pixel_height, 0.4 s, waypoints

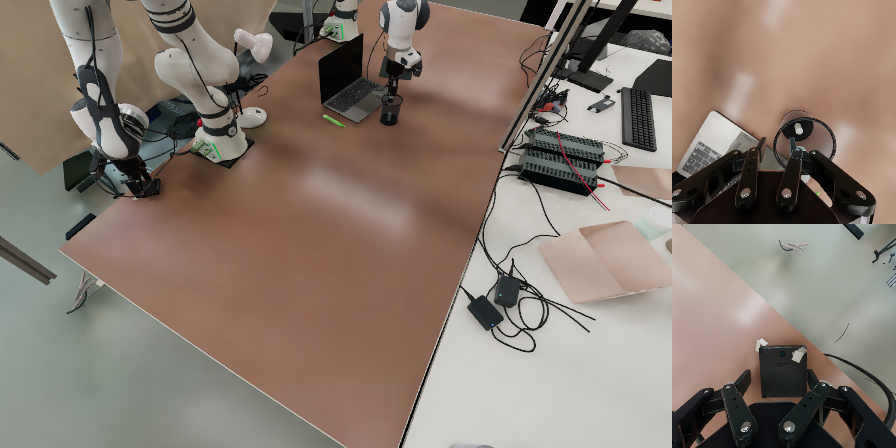R -713 863 755, 1 100 -3, -24 3 97, 87. L 221 788 1190, -1 100 1, -7 1 -100, 40. Camera 878, -1 83 56, 100 2 0

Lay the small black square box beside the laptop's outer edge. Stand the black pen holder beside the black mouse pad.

R148188008503499501500 L391097089499501499499
